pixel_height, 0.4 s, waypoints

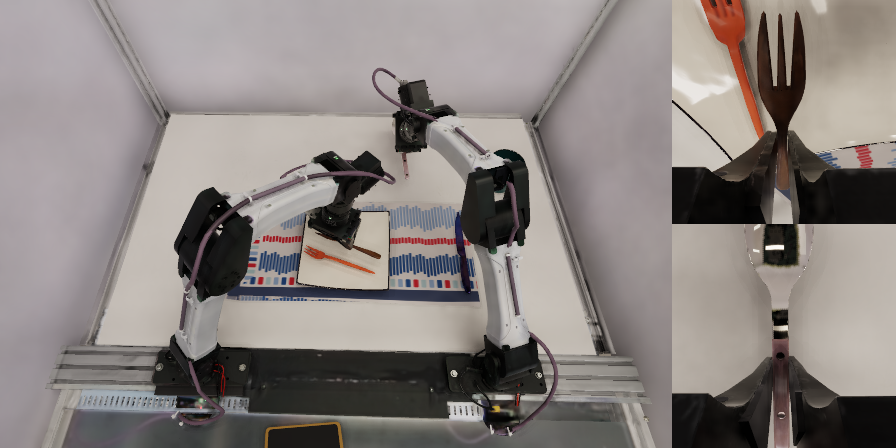R 178 772 684, -2 79 62, 100 0 3, 11. L 20 767 396, -7 100 3, 43 1 90, 7. Camera 842, -1 87 50, 100 1 0

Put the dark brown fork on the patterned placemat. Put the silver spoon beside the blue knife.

R414163080503501501489 L325238075499557499493
